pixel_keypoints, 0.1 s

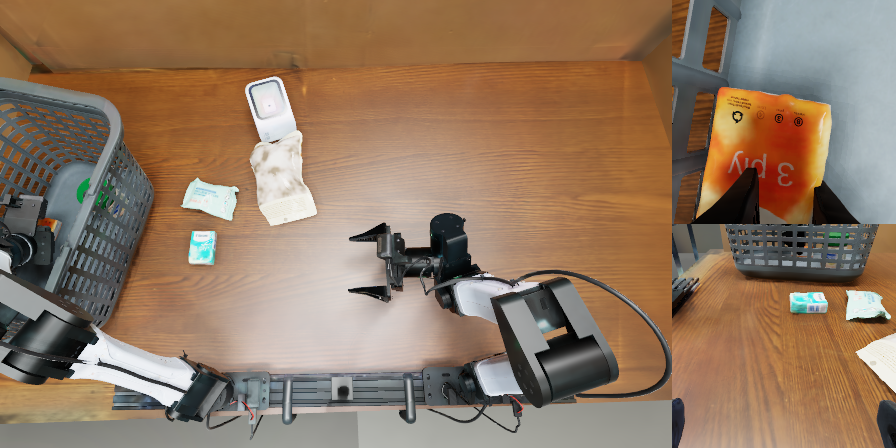R 38 77 808, -98 3 18, 3 -94 33, 97. L -615 28 884, -22 -17 96, 97 6 23, 22. Camera 902, 0 -31 -95

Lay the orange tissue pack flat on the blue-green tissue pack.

R583558500519605500520517500 L190544506228528505209526508
